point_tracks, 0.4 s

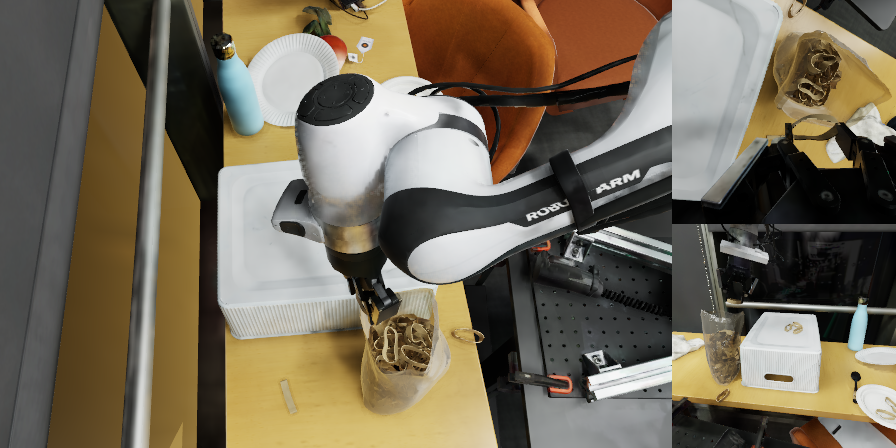R 41 105 733, 12 63 77, 46 65 -60, 50. Camera 985, -1 -44 -90
0: (358.0, 249.5, 0.641)
1: (353.9, 283.0, 0.755)
2: (379.4, 321.5, 0.712)

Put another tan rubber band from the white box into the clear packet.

0: (399.6, 282.0, 0.642)
1: (397.5, 325.3, 0.741)
2: (406.8, 342.9, 0.721)
